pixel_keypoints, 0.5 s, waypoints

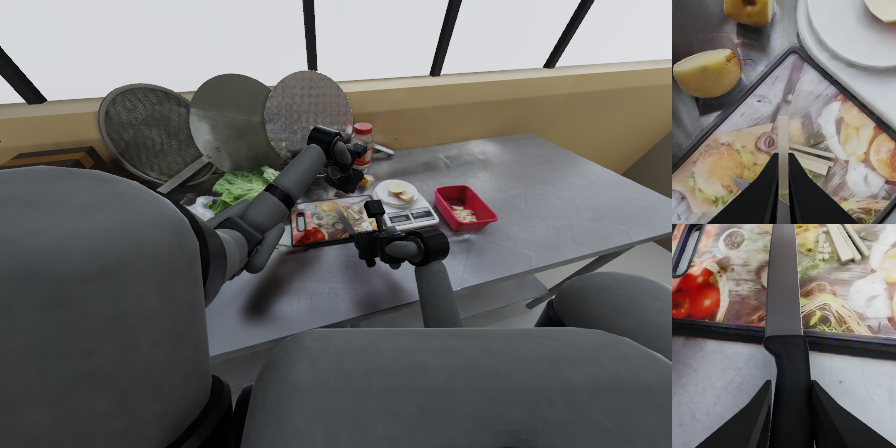R 71 54 610, -37 5 93, 92 -10 37, 25. L 48 -112 689, 31 27 91, 81 42 -40, 6. Base. Camera 523, 0 -69 -72

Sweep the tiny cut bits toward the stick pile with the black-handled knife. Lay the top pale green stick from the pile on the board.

R554516538521522518526518508 L498430489512458494507454488 B500500500
